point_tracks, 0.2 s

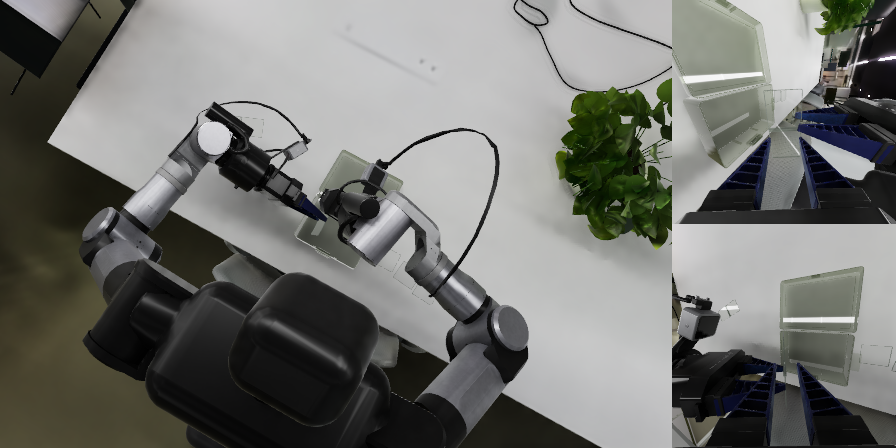R -2 -33 1361, -27 -20 94, 80 50 33, 32. L -34 -15 1377, 80 50 34, 36 5 -93, 44. Camera 1491, -1 -17 -99
0: (351.9, 219.1, 1.248)
1: (325.1, 201.7, 1.353)
2: (345.0, 214.5, 1.370)
10: (272.2, 187.4, 1.337)
11: (324.9, 217.3, 1.348)
12: (314.6, 216.2, 1.407)

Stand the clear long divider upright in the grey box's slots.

0: (350.7, 218.6, 1.254)
1: (324.1, 201.4, 1.359)
2: (344.0, 214.1, 1.376)
10: (272.5, 187.4, 1.337)
11: (324.8, 217.4, 1.349)
12: (315.4, 216.3, 1.404)
